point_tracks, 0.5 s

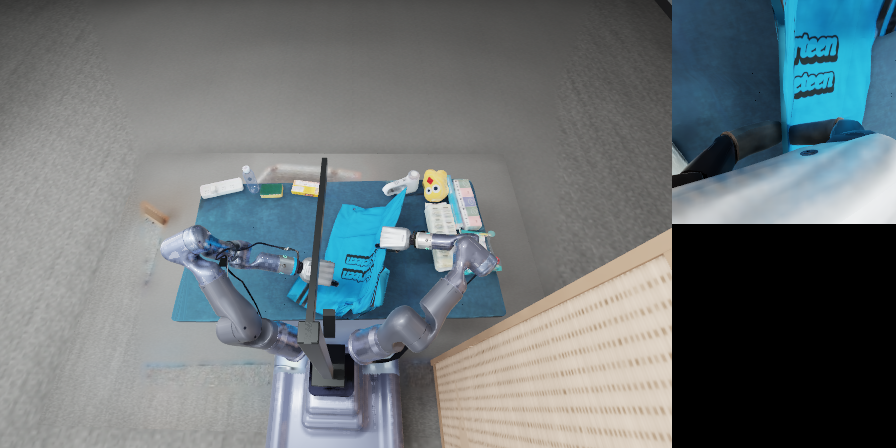R 192 94 1258, -16 44 88, -95 -32 -1, 0, tips 15 98 113, 1 103 143, -5 80 82, -21 78 76, -36 78 70. L -43 196 1149, 12 42 90, 98 9 -17, 52, tips -9 84 134, 3 131 153, 12 75 84, 26 81 77, 40 82 66. Camera 1375, -2 -49 -87
0: (396.0, 235.8, 1.152)
1: (388.4, 249.4, 1.258)
2: (383.5, 247.8, 1.258)
3: (0.015, 0.098, 0.113)
4: (0.001, 0.103, 0.143)
5: (-0.005, 0.080, 0.082)
6: (-0.021, 0.078, 0.076)
7: (-0.036, 0.078, 0.070)
10: (318.0, 269.7, 1.041)
11: (333.9, 280.9, 1.143)
12: (313.9, 278.5, 1.155)
13: (-0.009, 0.084, 0.134)
14: (0.003, 0.131, 0.153)
15: (0.012, 0.075, 0.084)
16: (0.026, 0.081, 0.077)
17: (0.040, 0.082, 0.066)

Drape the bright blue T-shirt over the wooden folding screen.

0: (399.3, 230.1, 1.108)
1: (391.1, 244.5, 1.214)
2: (386.0, 242.7, 1.214)
10: (302.3, 265.6, 1.048)
11: (321.0, 277.1, 1.149)
12: (298.8, 275.0, 1.163)
13: (-0.010, 0.085, 0.133)
